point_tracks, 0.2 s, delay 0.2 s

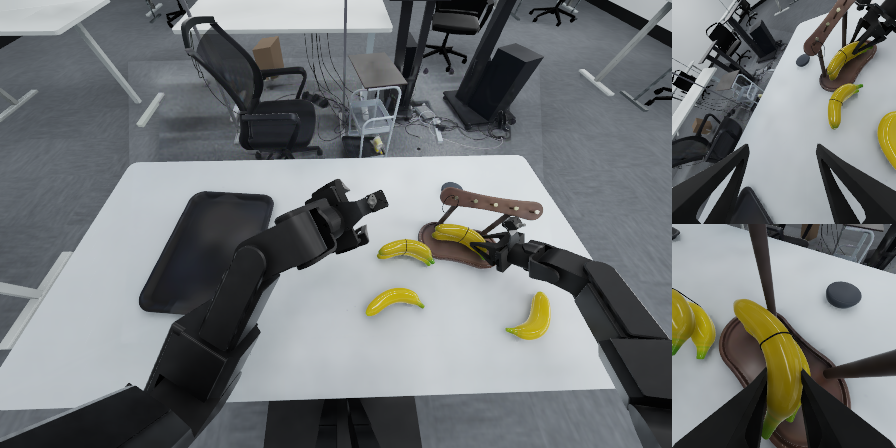R 414 53 625, -45 -24 86, 82 -50 29, 32. L 35 -28 429, 50 -28 82, 43 90 5, 75. Base. Camera 626, 0 -51 -86
0: (528.0, 257.4, 0.521)
1: (472.1, 246.9, 0.617)
2: (483.4, 237.5, 0.632)
10: (319.8, 227.8, 0.331)
11: (363.6, 231.3, 0.432)
12: (343.2, 188.4, 0.427)
base: (0.000, 0.000, 0.000)

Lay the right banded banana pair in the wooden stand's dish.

0: (528.7, 257.5, 0.521)
1: (469.0, 250.3, 0.613)
2: (487.4, 234.8, 0.637)
10: (319.8, 227.8, 0.331)
11: (363.7, 231.6, 0.432)
12: (343.1, 188.1, 0.427)
